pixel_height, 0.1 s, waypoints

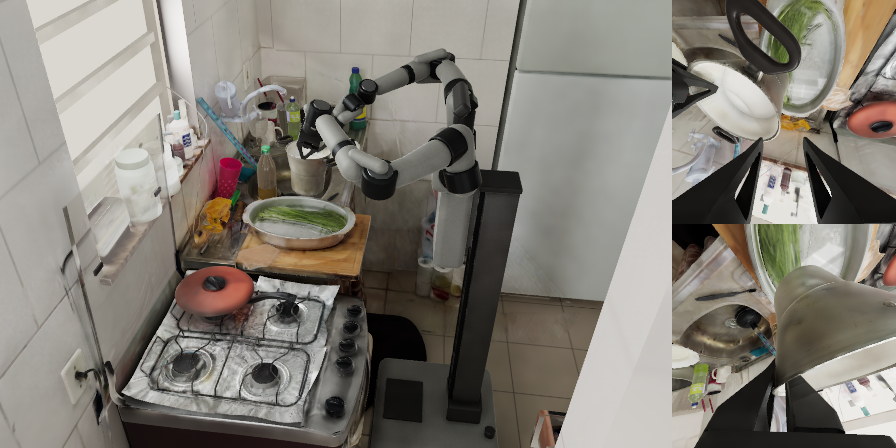R -57 907 1772, -51 86 5, -57 -29 -77, 8. L -95 841 1629, -27 92 28, -14 25 -96, 47. Camera 1203, 0 56 83, 100 0 0

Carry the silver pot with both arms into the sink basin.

R319149295500500500492 L311145404500501500501
